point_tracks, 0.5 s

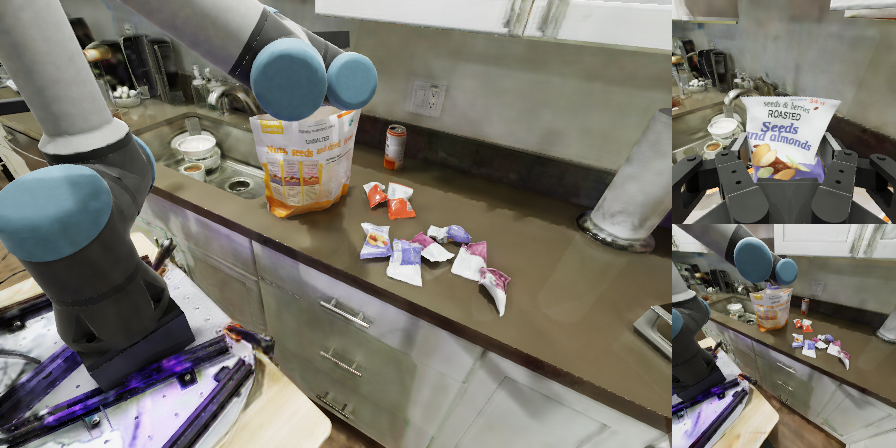R -63 -311 711, -30 -39 87, 95 -17 25, 61. Camera 530, 3 -78 -62
0: (321.7, 81.9, 0.607)
1: (289.0, 82.6, 0.701)
2: (324.9, 80.2, 0.721)

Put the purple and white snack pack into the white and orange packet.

0: (321.0, 93.4, 0.621)
1: (283.3, 92.2, 0.711)
2: (329.1, 89.7, 0.739)
